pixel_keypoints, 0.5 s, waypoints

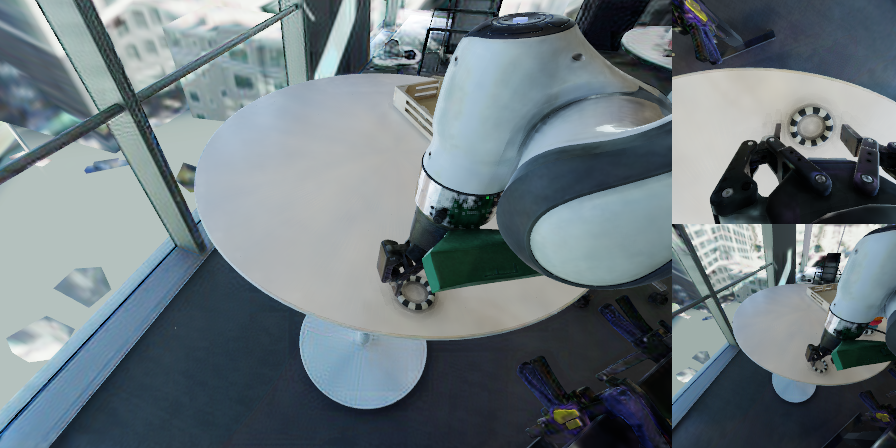R 128 94 485, -1 70 71, -99 11 -13, 77. Camera 443, 1 -69 -73

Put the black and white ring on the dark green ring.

R595521532609592526547605529
